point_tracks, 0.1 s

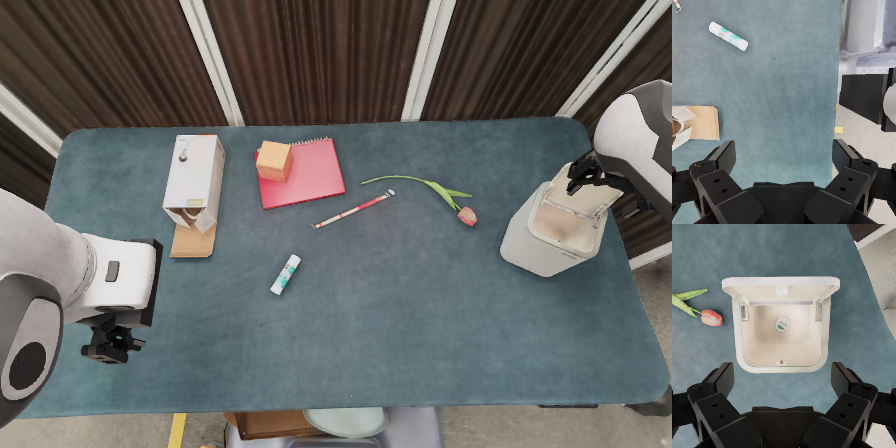R 446 -40 664, 1 40 92, 89 42 -20, 85. L -271 120 547, 1 39 92, 3 92 -39, 85. Camera 866, -1 -40 -92
0: (650.2, 162.1, 0.554)
1: (568.1, 188.1, 0.674)
2: (631.2, 213.3, 0.654)
10: (92.2, 289.4, 0.437)
11: (136.0, 348.9, 0.527)
12: (148.4, 273.3, 0.568)

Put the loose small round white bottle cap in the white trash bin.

done
